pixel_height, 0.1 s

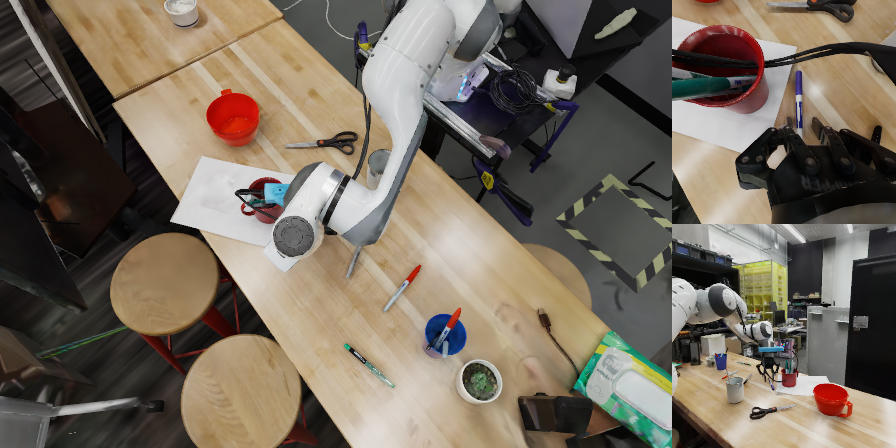R -64 948 473, 1 88 47, 100 -2 1, 40. Camera 962, 0 89 46, 100 0 0

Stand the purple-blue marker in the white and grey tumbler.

R309228014500499501460
